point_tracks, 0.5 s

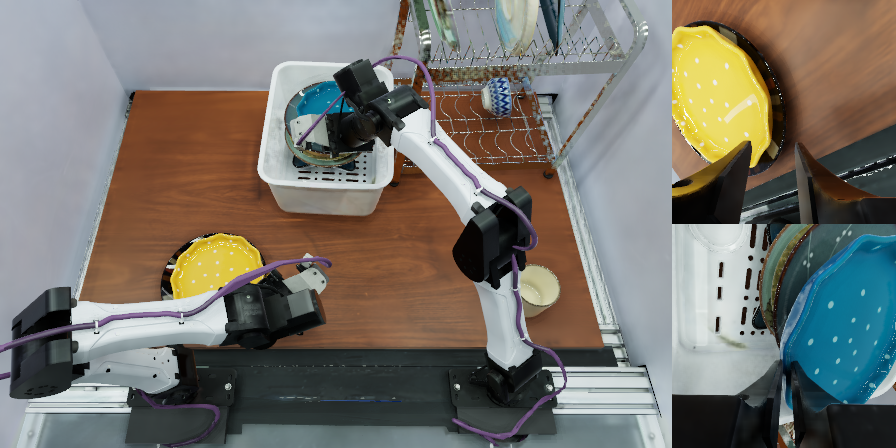R 22 -170 968, -43 5 90, -15 -99 -1, 8. L -144 156 906, -2 -15 99, 66 74 13, 36. Camera 971, 1 -48 -88
0: (376.7, 126.6, 0.860)
1: (347.6, 147.4, 0.968)
2: (345.6, 133.8, 0.968)
10: (250.5, 329.3, 0.788)
11: (270.3, 316.4, 0.910)
12: (250.2, 295.4, 0.903)

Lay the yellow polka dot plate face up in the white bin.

0: (375.2, 114.1, 0.849)
1: (341.5, 129.0, 0.954)
2: (340.1, 119.0, 0.951)
10: (250.3, 331.3, 0.803)
11: (266.1, 314.1, 0.926)
12: (245.8, 294.6, 0.914)
